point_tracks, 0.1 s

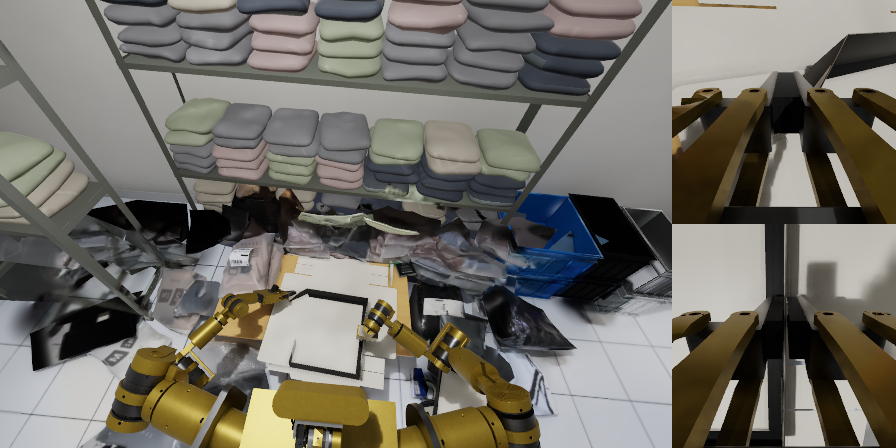R 131 538 1352, 1 47 88, 99 13 -8, 3. L -224 357 1483, 57 11 81, 79 17 -58, 0. Camera 1418, 3 -65 -76
0: (366.1, 335.2, 1.246)
1: (361.5, 338.2, 1.353)
2: (366.5, 339.0, 1.351)
10: (275.2, 295.4, 1.386)
11: (293.9, 293.8, 1.477)
12: (291.2, 292.6, 1.489)

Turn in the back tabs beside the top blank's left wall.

0: (366.4, 335.2, 1.247)
1: (362.3, 338.2, 1.353)
2: (366.5, 338.9, 1.352)
10: (279.2, 302.8, 1.369)
11: (298.0, 300.9, 1.460)
12: (295.2, 299.7, 1.472)
